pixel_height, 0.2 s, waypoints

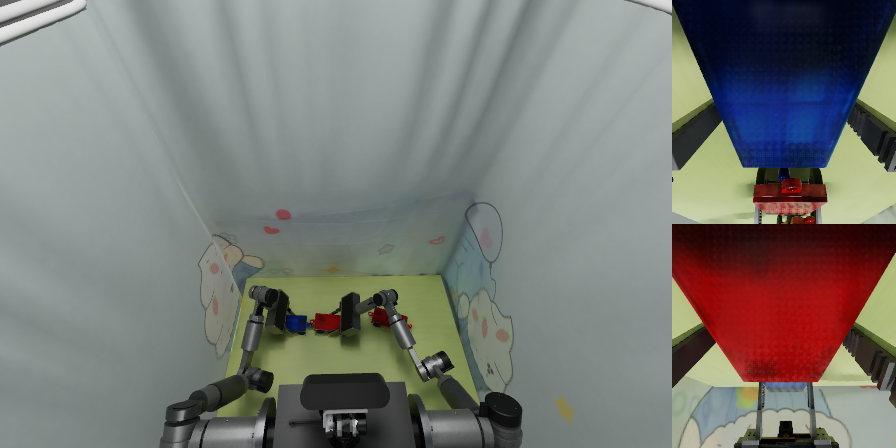R -22 1227 493, -60 80 2, -4 0 -100, 75. L -198 1234 494, 34 94 -1, 4 -1 100, 74. Camera 1271, 0 75 66, 100 0 0

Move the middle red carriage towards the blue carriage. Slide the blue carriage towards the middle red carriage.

R331323041500501498484 L293324036500500500486
